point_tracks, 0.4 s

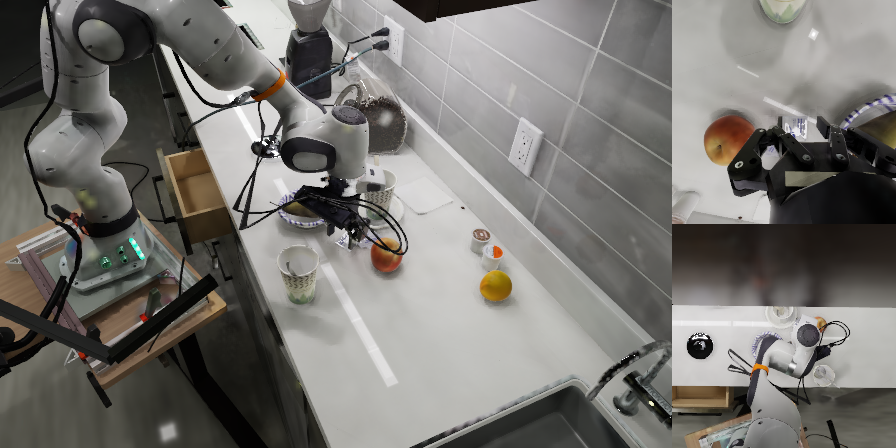R 13 35 1205, -3 72 69, -76 -46 45, 63. Camera 876, 0 -73 -68
0: (343.4, 201.2, 1.122)
1: (354.8, 246.9, 1.187)
2: (328.5, 230.5, 1.224)

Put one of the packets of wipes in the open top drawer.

0: (345.2, 208.5, 1.133)
1: (357.6, 253.2, 1.197)
2: (331.6, 237.0, 1.236)
